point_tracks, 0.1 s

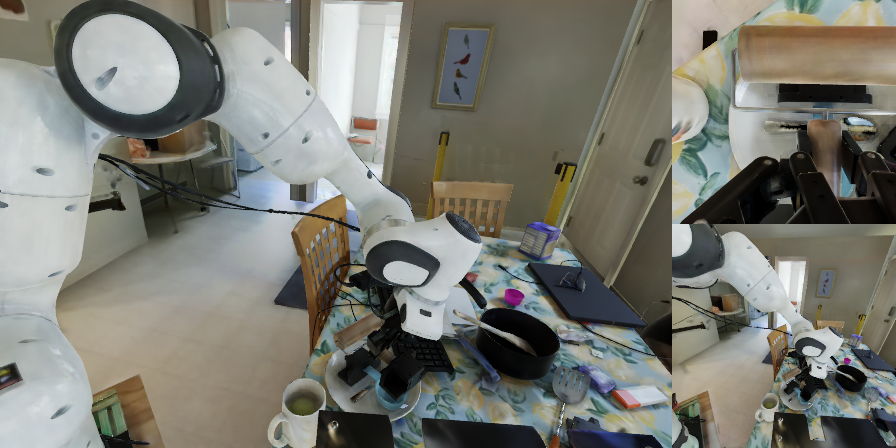R 91 268 696, -32 77 56, 74 -17 65, 22. Camera 655, 6 -91 -41
0: (403.0, 315.5, 0.629)
1: (372.0, 354.2, 0.682)
2: (385.1, 345.8, 0.710)

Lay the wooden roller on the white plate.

0: (402.5, 327.4, 0.646)
1: (375.9, 360.2, 0.710)
2: (381.9, 355.8, 0.723)
